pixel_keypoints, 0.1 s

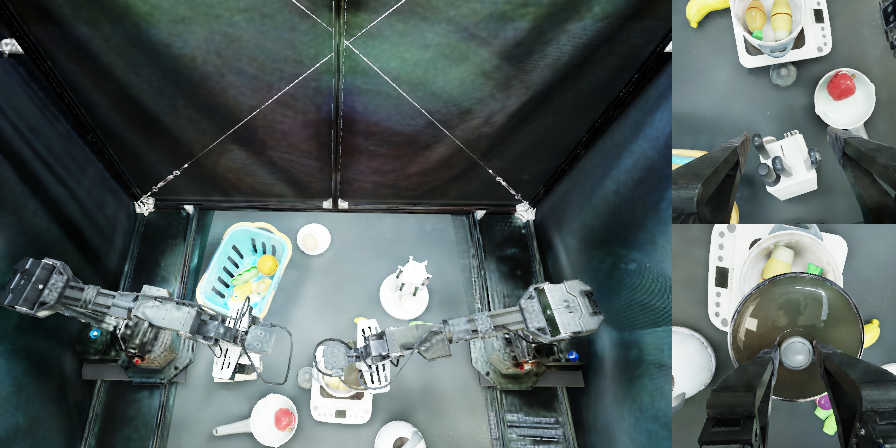R 60 324 1038, -26 46 85, -14 -89 44, 26. L -167 278 975, 48 47 74, -18 88 -45, 62. Camera 1240, 1 -44 -90

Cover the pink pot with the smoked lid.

R543691496526719498524696494 L389667502419721502430660504
